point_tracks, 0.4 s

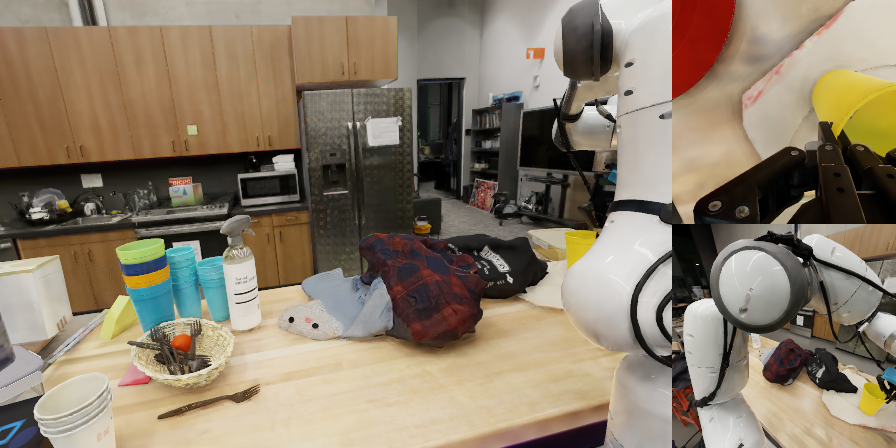R 679 35 831, -1 98 21, -100 -2 6, 4. Camera 418, -7 -97 -25
0: (610.4, 191.0, 0.805)
1: (606.5, 237.9, 0.830)
2: (596.6, 237.7, 0.832)

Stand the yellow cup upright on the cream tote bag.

0: (611.6, 192.5, 0.804)
1: (604.1, 239.0, 0.834)
2: (596.1, 238.7, 0.835)
